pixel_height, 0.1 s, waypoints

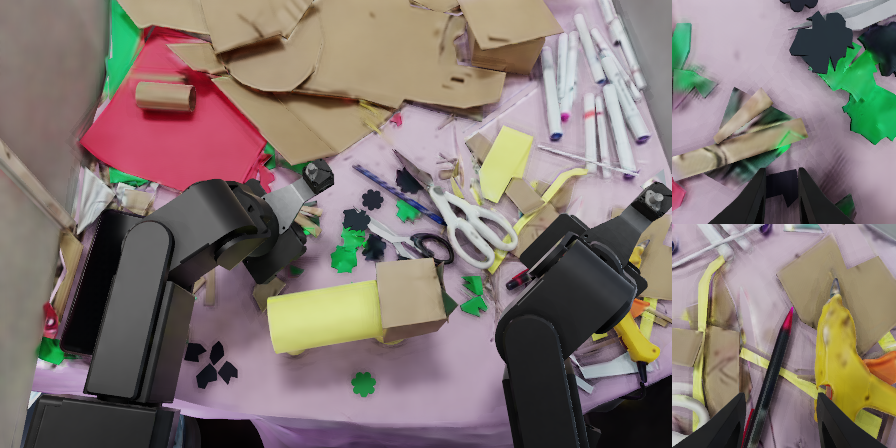R 295 582 205, 44 79 43, 69 1 -72, 41. L -34 643 247, 37 89 25, 57 0 -82, 19. Camera 657, 3 92 38, 100 -3 0

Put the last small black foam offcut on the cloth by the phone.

R583256076499501499501 L290238013499499500497
